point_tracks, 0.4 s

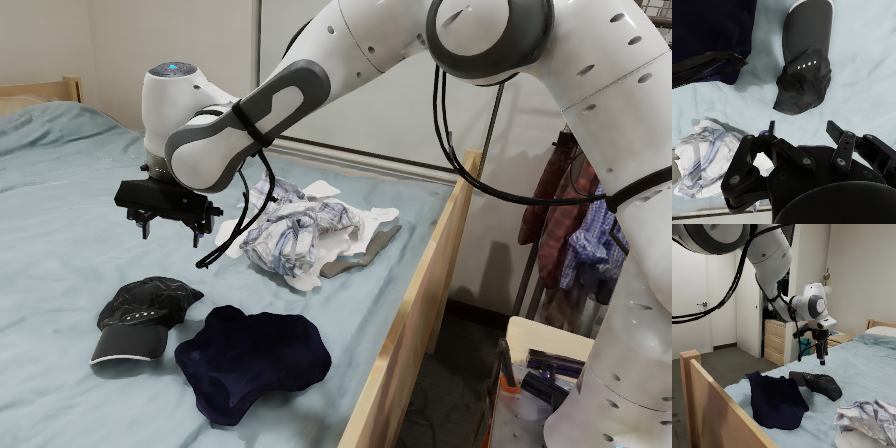R -318 33 850, -24 76 61, -97 -18 -15, 88. Camera 581, 9 -90 -42
0: (172.0, 191.5, 0.777)
1: (200.1, 245.9, 0.859)
2: (142.4, 236.3, 0.842)

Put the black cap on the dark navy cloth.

0: (158.6, 200.1, 0.757)
1: (186.4, 253.7, 0.843)
2: (126.0, 245.3, 0.817)
